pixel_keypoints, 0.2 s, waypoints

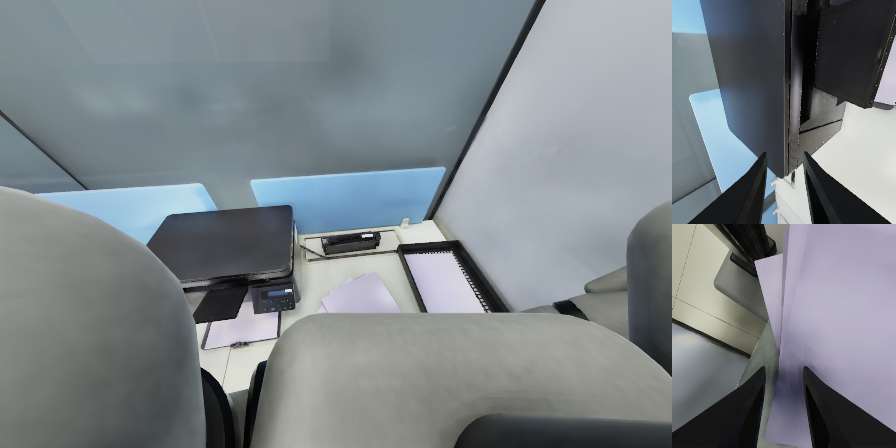R 197 402 544, -17 77 62, -57 -59 57, 33. L -379 146 381, -10 -4 99, 9 99 5, 32. Base. Camera 692, 0 -69 -72

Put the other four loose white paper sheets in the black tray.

R585685505573719509561696499 L239661500316624500313590500 B500500500
